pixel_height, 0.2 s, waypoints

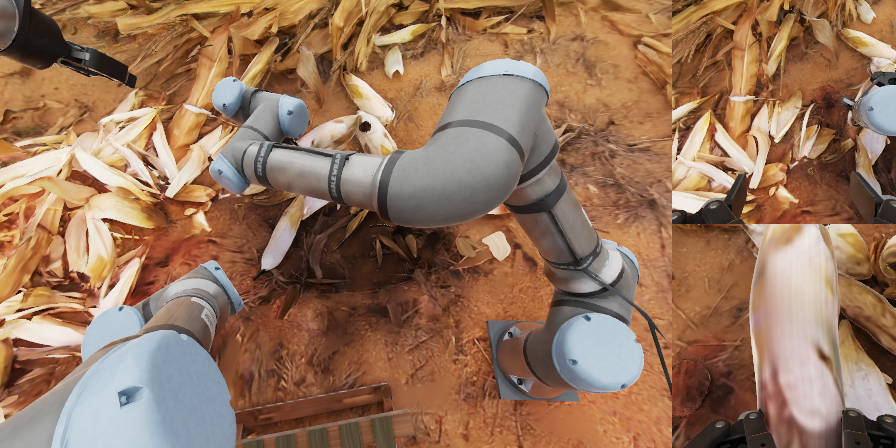R -124 749 578, 35 91 22, 55 -1 -83, 49. L -399 381 467, 14 88 46, 94 2 -33, 87. Camera 1047, -3 90 43, 100 3 0

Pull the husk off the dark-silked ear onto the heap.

R323136364500397501460 L195077599493572503500
